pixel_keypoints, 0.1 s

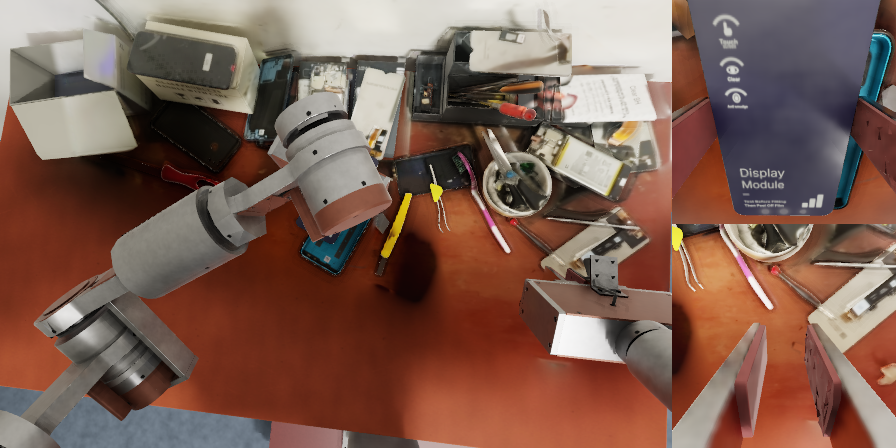R 292 70 491, 11 -23 97, 99 9 -9, 20. L 2 -55 625, 8 11 99, 87 47 -12, 74. Camera 661, -8 -12 -99

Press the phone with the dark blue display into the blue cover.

R779648500709579500737583500 L496438503524478503481444501
